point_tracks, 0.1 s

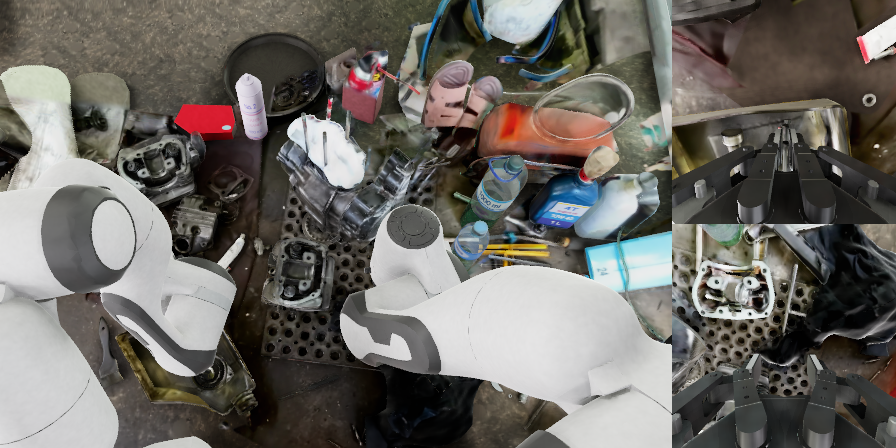R 95 134 1007, -1 40 92, 12 91 -40, 48. L -312 202 1148, -3 40 92, 93 -33 17, 7. Camera 1182, 2 -40 -92
0: (394.8, 276.3, 0.897)
1: (384.6, 279.1, 1.020)
2: (390.5, 314.7, 0.993)
10: (174.1, 304.7, 1.038)
11: (194.5, 317.5, 1.151)
12: (181.8, 322.1, 1.146)

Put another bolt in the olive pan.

0: (394.9, 276.2, 0.897)
1: (384.6, 279.1, 1.020)
2: (390.5, 314.6, 0.993)
10: (173.9, 304.5, 1.038)
11: (193.3, 317.7, 1.150)
12: (182.9, 321.5, 1.146)
